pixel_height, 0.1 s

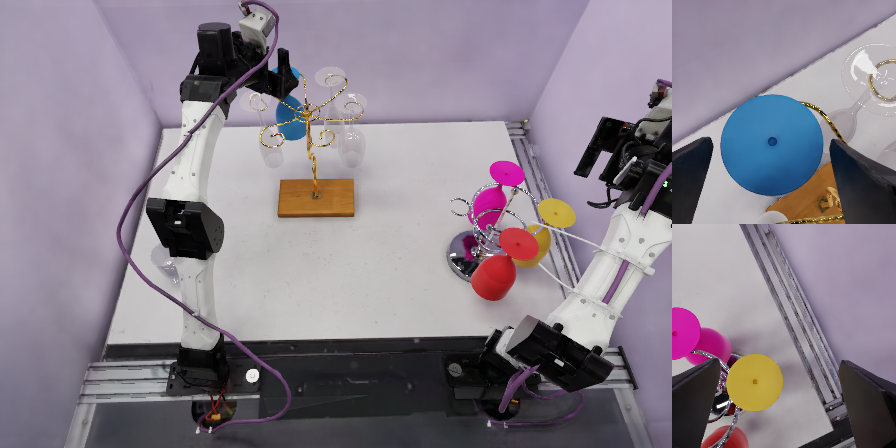R 483 569 471, 34 52 79, 92 0 -40, 90. L -141 599 783, 55 30 78, 82 -4 -57, 88. Camera 954, -2 84 53, 100 2 0

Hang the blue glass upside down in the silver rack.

R614168385500500500501 L281074349501498500499
